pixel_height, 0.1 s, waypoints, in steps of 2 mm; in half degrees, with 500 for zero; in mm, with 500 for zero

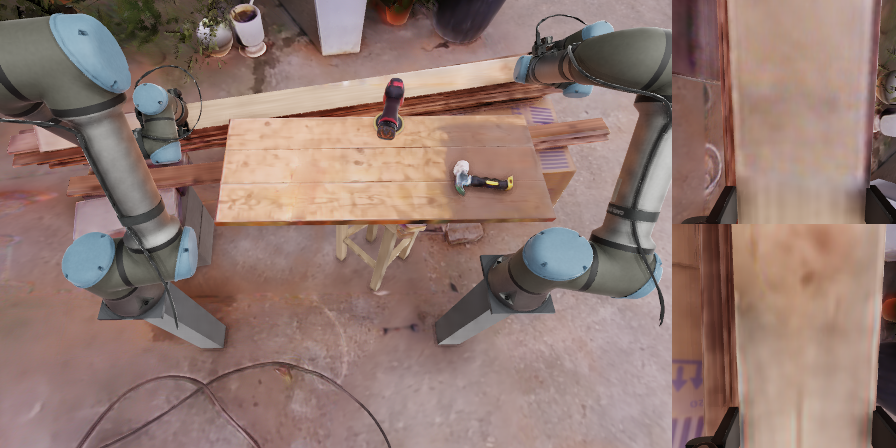R 698 948 1105, -12 82 56, -17 -57 80, 82. L -488 941 862, -12 82 56, -17 -57 80, 82. Camera 1667, 0 89 45, 100 0 0

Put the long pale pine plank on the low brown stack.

R532074352506500502460 L189126355505500501459
